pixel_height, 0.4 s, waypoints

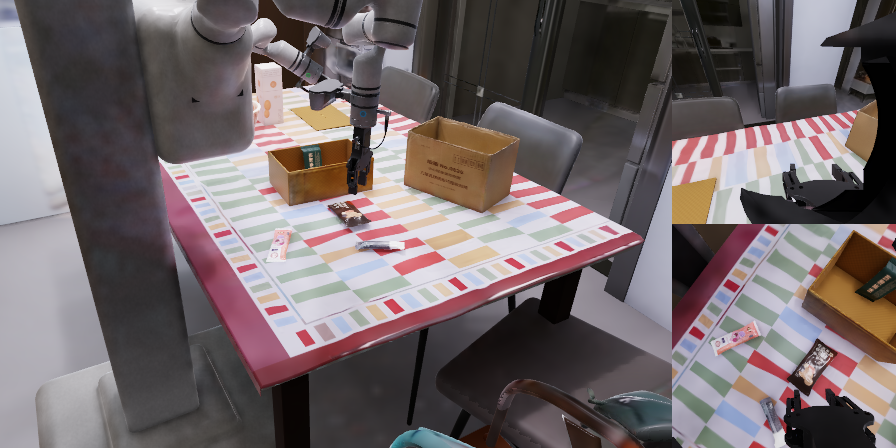R 53 518 1092, -5 100 2, 44 0 90, 44. L 64 470 1533, 81 57 15, 20 -2 -98, 62. Camera 622, 0 49 87, 100 -1 0

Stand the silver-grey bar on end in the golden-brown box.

R382215078490457461499
